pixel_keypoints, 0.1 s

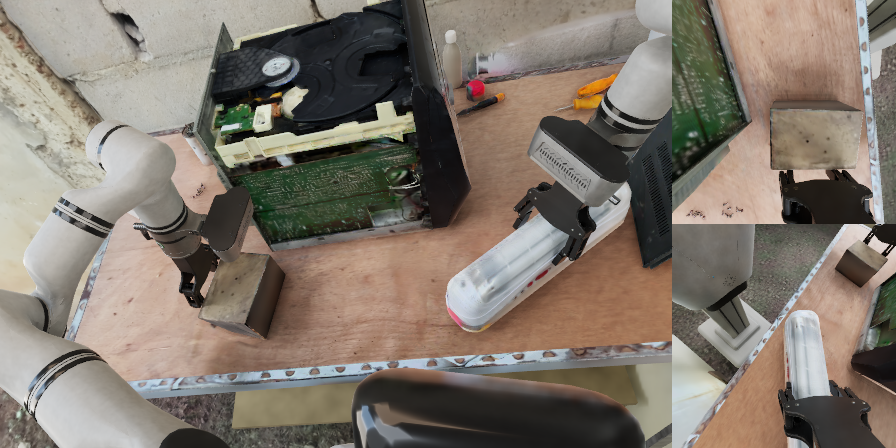R 280 18 643, -10 64 76, -55 -67 49, 63. L -214 99 787, 4 54 84, -21 83 -52, 56. Camera 689, -24 -56 -79

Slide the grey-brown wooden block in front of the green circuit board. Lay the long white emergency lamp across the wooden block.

R747408468713524489688491459 L368537487381622487398561488
